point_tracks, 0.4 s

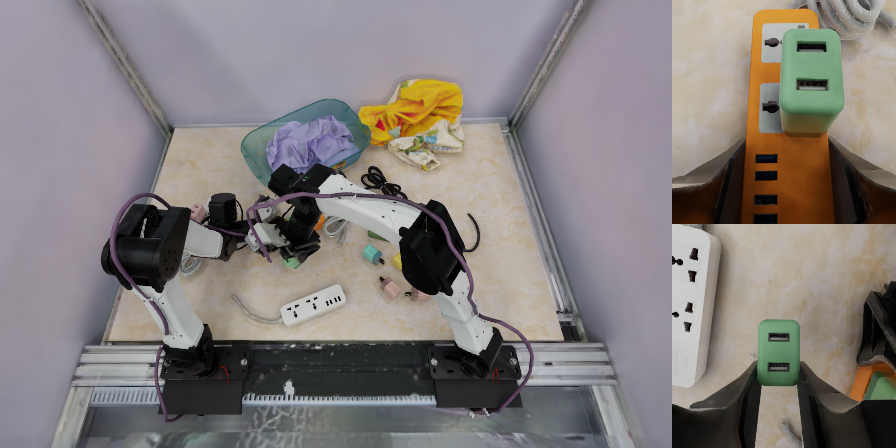R -94 75 829, -40 71 58, -58 -69 44, 26. L -133 17 959, 87 -17 46, 40 79 -46, 49. Camera 857, -3 -49 -87
0: (315.5, 219.4, 0.759)
1: (302.3, 262.1, 0.819)
2: (292.1, 248.2, 0.839)
10: (245.7, 238.2, 0.904)
11: (292.6, 240.1, 0.943)
12: (284.3, 220.1, 0.975)

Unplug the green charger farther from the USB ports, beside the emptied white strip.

0: (303.4, 240.9, 0.771)
1: (303.7, 270.5, 0.862)
2: (299.1, 264.7, 0.870)
10: (245.7, 238.2, 0.904)
11: (290.1, 234.1, 0.953)
12: (286.7, 225.9, 0.966)
